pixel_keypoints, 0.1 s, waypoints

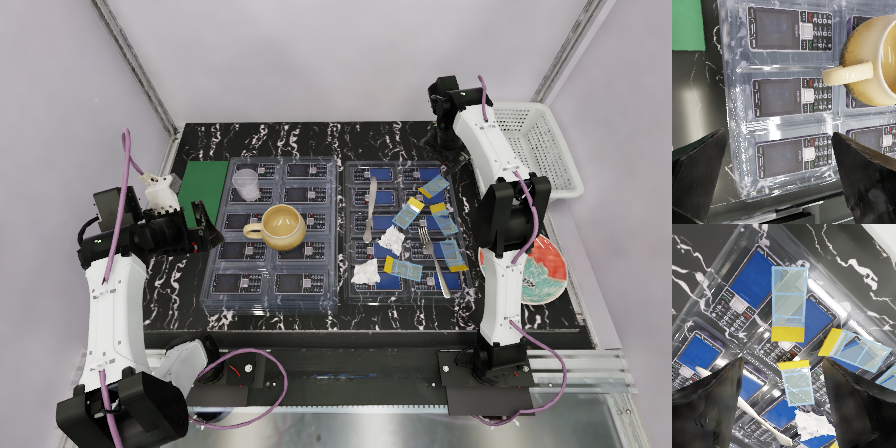R 272 -158 919, 29 18 94, 65 68 -34, 63. L -293 32 772, 28 -20 94, 94 -13 -31, 84. Camera 856, -2 -51 -86

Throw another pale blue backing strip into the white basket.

R593393524584409522608441514 L327545500
